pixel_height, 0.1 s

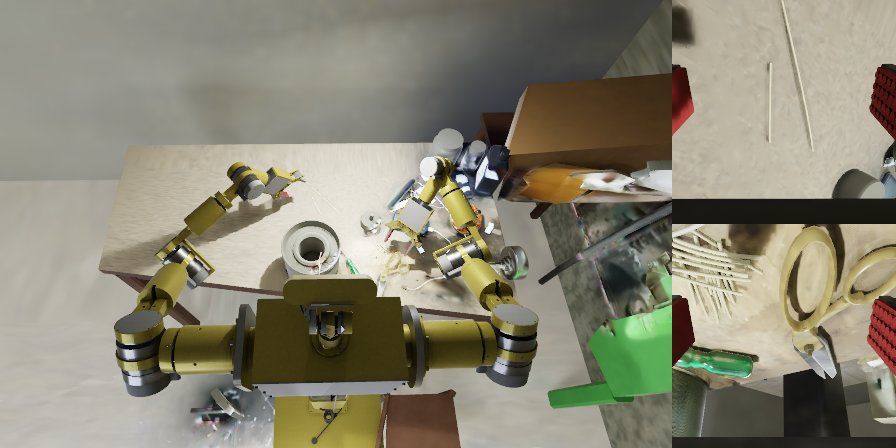R 247 1315 599, -37 81 -47, 78 -1 -63, 81. L -126 1249 816, 42 82 38, 73 -56 38, 82. Camera 1372, 2 88 47, 100 -2 0

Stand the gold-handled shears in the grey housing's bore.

R395248057500500500501 L297188122500500500501
